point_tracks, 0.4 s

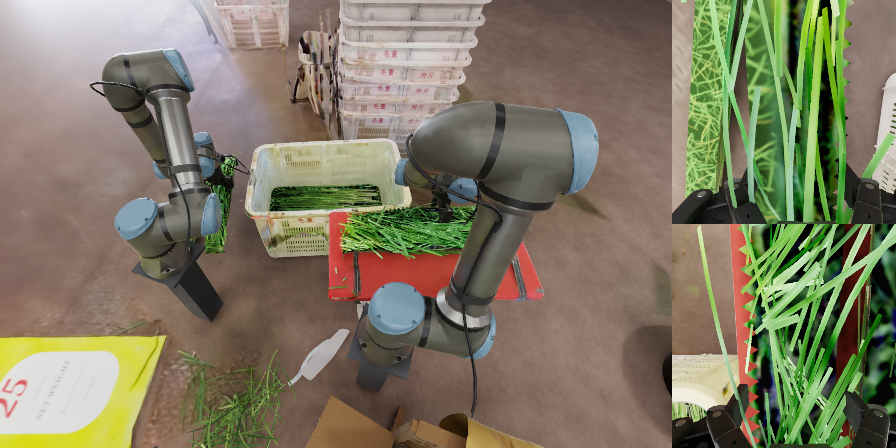R 362 -31 1136, -1 62 79, 4 79 -62, 87. L -548 -148 1512, 0 62 78, 100 -7 6, 74. Camera 1305, 0 -62 -79
0: (445.8, 192.2, 1.041)
1: (432.8, 204.4, 1.169)
2: (439.9, 227.1, 1.103)
10: (214.4, 174.6, 1.418)
11: (231.8, 192.5, 1.515)
12: (211.9, 193.8, 1.509)

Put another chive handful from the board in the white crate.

0: (445.4, 193.0, 1.043)
1: (432.8, 206.2, 1.167)
2: (439.1, 226.5, 1.108)
10: (214.4, 174.6, 1.418)
11: (231.7, 192.5, 1.515)
12: (212.0, 193.8, 1.509)
